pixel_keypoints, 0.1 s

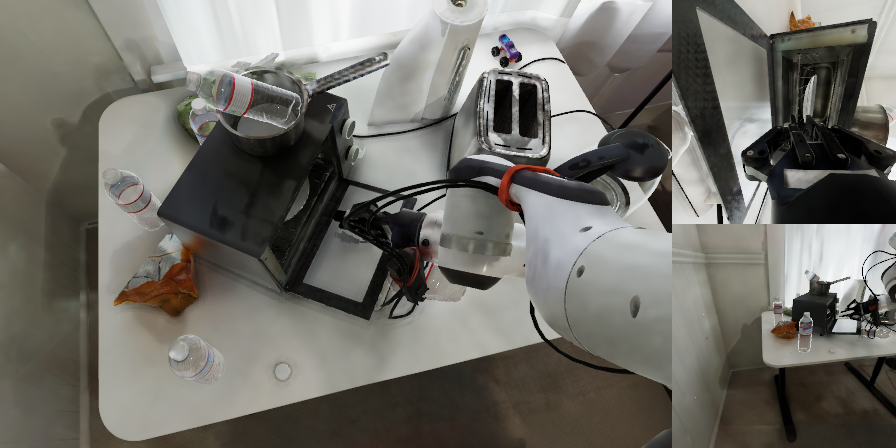R 15 -8 818, -83 -15 53, -38 -54 -75, 24. Camera 856, 0 -41 -91

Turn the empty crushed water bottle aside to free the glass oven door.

R588517468535520492517491449
